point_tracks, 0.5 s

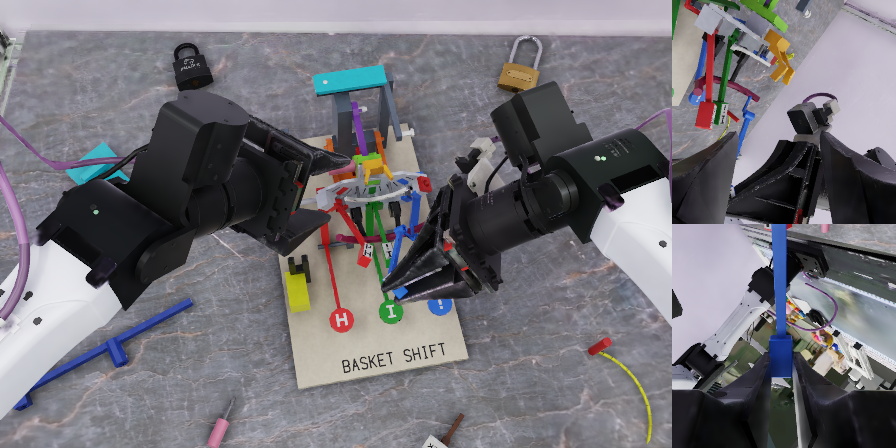R 63 59 655, -76 37 53, 61 68 40, 14. L -13 -38 672, 50 -24 83, 31 -85 -43, 60. Camera 868, -1 -42 -91
0: (509.0, 240.1, 0.591)
1: (389.9, 272.0, 0.648)
2: (409.6, 294.5, 0.662)
10: (252.2, 213.3, 0.572)
11: (335.4, 151.7, 0.655)
12: (312.0, 220.1, 0.689)

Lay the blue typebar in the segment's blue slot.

0: (505.6, 219.0, 0.617)
1: (391.1, 252.6, 0.671)
2: (401.1, 266.4, 0.679)
10: (252.2, 213.4, 0.572)
11: (335.3, 151.8, 0.655)
12: (311.9, 220.2, 0.689)
